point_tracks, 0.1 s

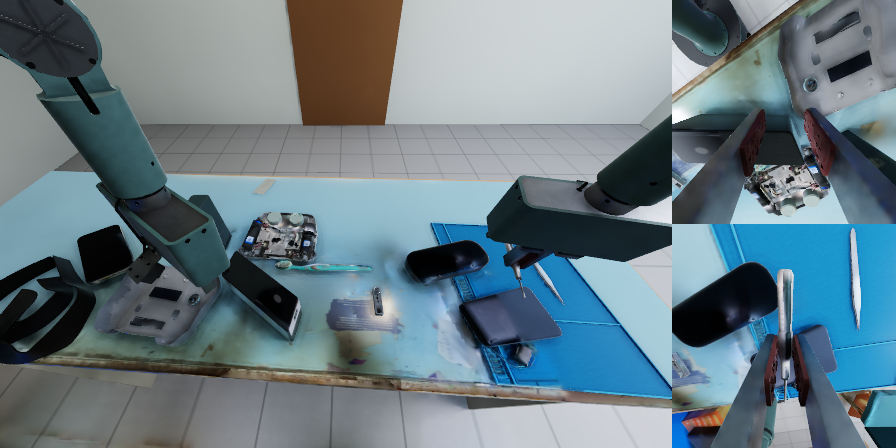R 277 54 348, 5 54 84, 97 16 -16, 10. L -201 79 337, -5 72 69, -83 -42 38, 29. Base. Camera 403, -2 -65 -76
0: (586.7, 213.5, 0.247)
1: (507.3, 257.6, 0.350)
2: (529.1, 261.3, 0.345)
10: (161.1, 216.8, 0.254)
11: (190.1, 269.1, 0.346)
12: (210.1, 286.0, 0.328)
base: (0.000, 0.000, 0.000)

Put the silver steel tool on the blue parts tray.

0: (608.2, 197.1, 0.265)
1: (528.8, 244.7, 0.367)
2: (541.9, 245.1, 0.366)
10: (183.1, 217.2, 0.253)
11: (209.2, 266.1, 0.349)
12: (222.3, 287.5, 0.326)
